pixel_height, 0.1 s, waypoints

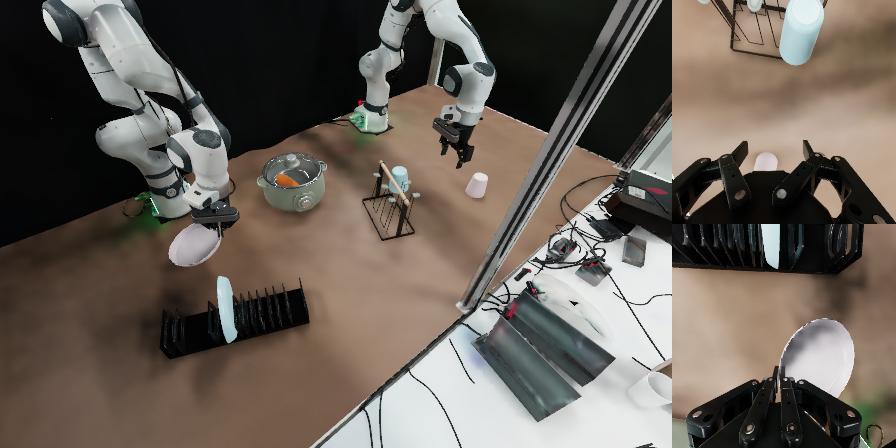R -379 790 724, -15 99 -3, -95 -16 -26, 6. L 443 738 1052, -4 100 1, -43 -2 90, 87. Camera 913, 0 72 70, 100 0 0

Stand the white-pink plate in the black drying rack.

R206227202504497479494 L466166144496499503500
